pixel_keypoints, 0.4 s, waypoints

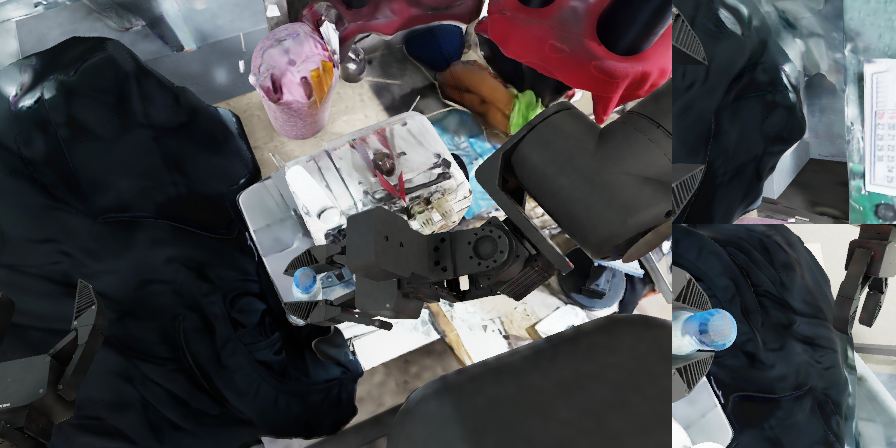R -43 73 528, -80 19 56, 1 -94 34, 31. L -318 72 517, -18 -75 64, 98 -16 8, 79. Camera 698, 0 -36 -93

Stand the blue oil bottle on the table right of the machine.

R633536486535622467526569461 L169616481241491513177511519
